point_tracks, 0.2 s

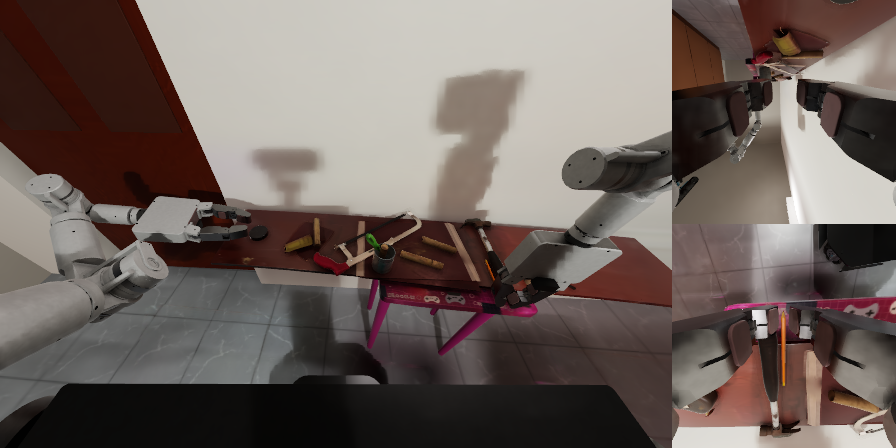R 503 232 652, 0 71 71, -98 -13 13, 26. L -289 1 708, 98 9 20, -7 -73 68, 48. Base. Camera 633, 0 -71 -70
0: (529.5, 280.6, 0.567)
1: (512.7, 303.1, 0.649)
2: (496.0, 300.3, 0.655)
10: (206.5, 221.0, 0.684)
11: (249.0, 216.9, 0.731)
12: (244.7, 232.2, 0.685)
base: (0.000, 0.000, 0.000)

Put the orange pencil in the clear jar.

0: (529.0, 280.8, 0.569)
1: (512.8, 303.3, 0.651)
2: (495.0, 300.4, 0.657)
10: (206.5, 221.0, 0.685)
11: (248.8, 217.5, 0.729)
12: (244.9, 231.5, 0.687)
